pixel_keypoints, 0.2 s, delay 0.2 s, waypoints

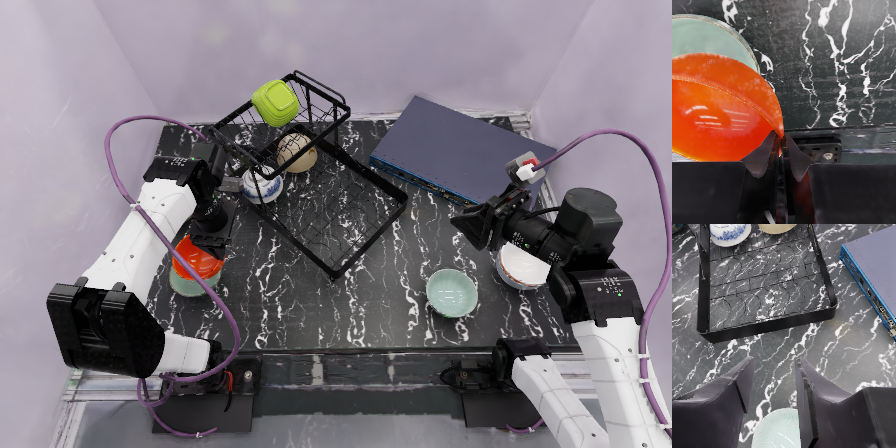R 228 -17 664, -62 -49 62, 78 -46 42, 31. L -241 60 778, -1 41 91, 99 11 -4, 3. Camera 850, -2 -51 -86

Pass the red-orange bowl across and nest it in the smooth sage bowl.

R698545481628497492645478482 L365513517379555508371552506
